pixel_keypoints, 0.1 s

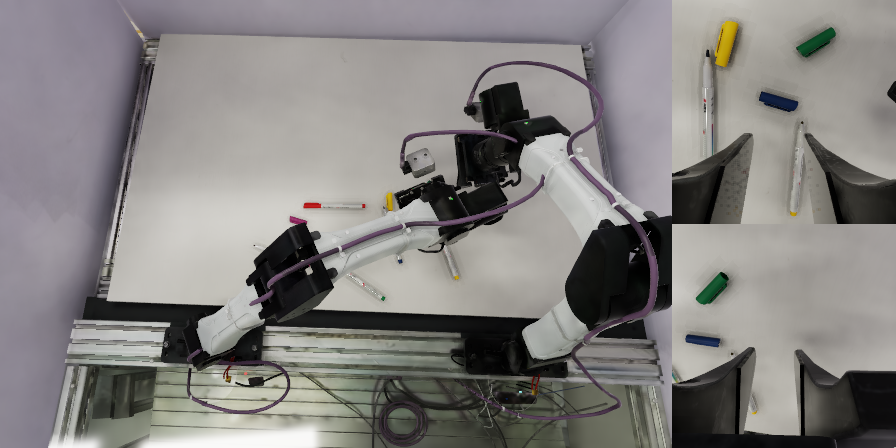R 280 -91 861, -8 2 100, 99 -12 9, 31. L 183 -18 843, -5 -29 96, 92 -38 -7, 44. Camera 880, -1 -30 -96

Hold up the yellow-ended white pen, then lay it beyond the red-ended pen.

R656428500620444502646440499 L617536492615494491582513493
